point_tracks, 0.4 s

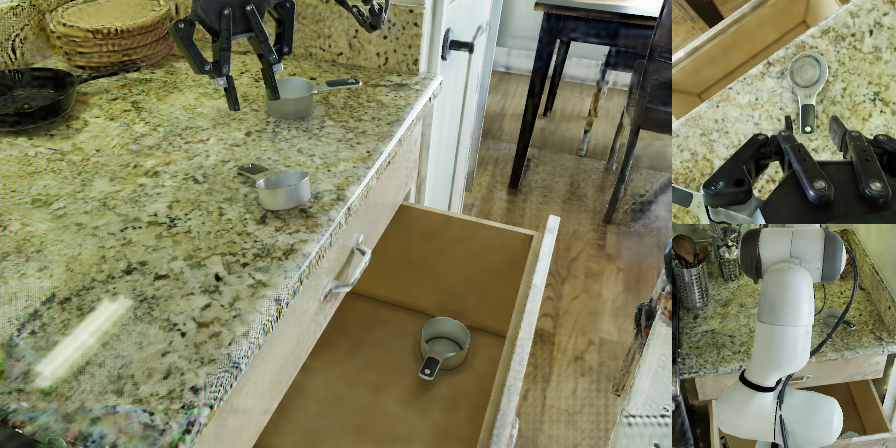R -92 -141 659, 20 93 31, -85 32 -41, 44. Camera 379, 0 -80 -59
0: (224.7, -18.9, 0.622)
1: (278.8, 89.2, 0.672)
2: (225.9, 102.8, 0.646)

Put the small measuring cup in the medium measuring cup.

0: (217.8, 19.5, 0.647)
1: (271.8, 120.9, 0.694)
2: (221.4, 135.5, 0.665)
